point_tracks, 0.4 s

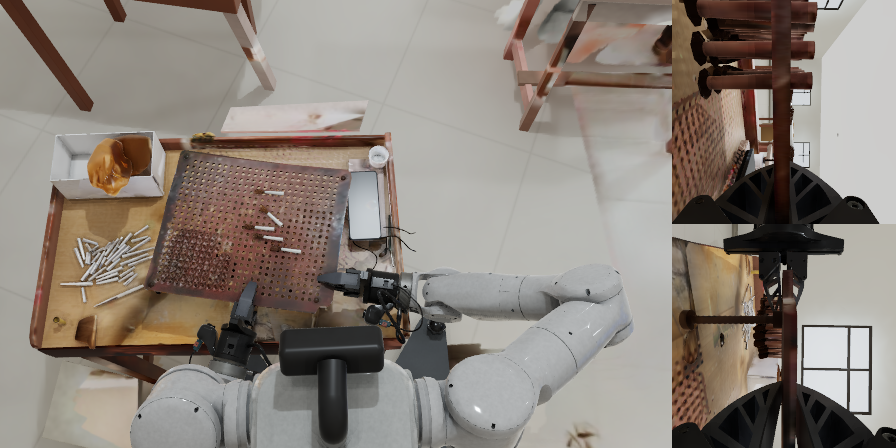R -26 109 1210, -99 -13 6, -1 -36 -93, 7. L -172 128 1208, 23 -91 35, -1 -36 -93, 6. Camera 1299, 0 -36 -93
0: (381.2, 284.3, 1.203)
1: (323.7, 278.4, 1.223)
2: (323.3, 274.8, 1.198)
10: (236.1, 342.7, 1.166)
11: (251.9, 284.1, 1.196)
12: (253.7, 287.5, 1.220)

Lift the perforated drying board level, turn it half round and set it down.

0: (381.2, 283.3, 1.199)
1: (323.4, 276.6, 1.214)
2: (323.2, 273.9, 1.196)
10: (234.7, 342.2, 1.163)
11: (250.3, 283.7, 1.195)
12: (251.7, 286.3, 1.214)
